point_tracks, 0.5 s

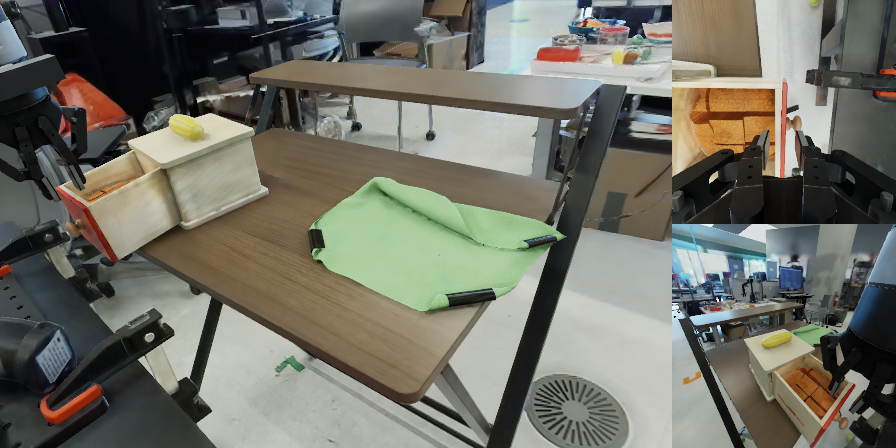R -362 -55 607, 17 80 57, -67 52 -53, 26. Camera 340, -11 -85 -52
0: (9.9, 94.2, 0.538)
1: (78.6, 174.1, 0.619)
2: (44.3, 190.3, 0.594)

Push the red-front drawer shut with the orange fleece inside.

0: (9.8, 91.6, 0.537)
1: (78.0, 172.2, 0.617)
2: (45.5, 187.6, 0.595)
